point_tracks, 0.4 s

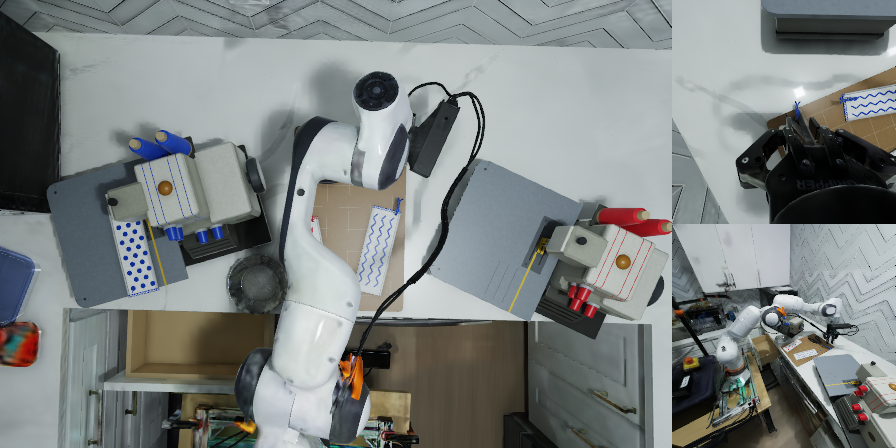R 141 -152 1081, 24 14 96, -42 91 -3, 36. Camera 1147, 0 -3 -100
0: (393.9, 136.7, 0.966)
1: (406.4, 142.4, 1.082)
2: (395.6, 165.6, 1.080)

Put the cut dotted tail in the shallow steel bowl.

0: (399.3, 145.3, 1.003)
1: (409.8, 148.9, 1.119)
2: (400.4, 171.9, 1.117)
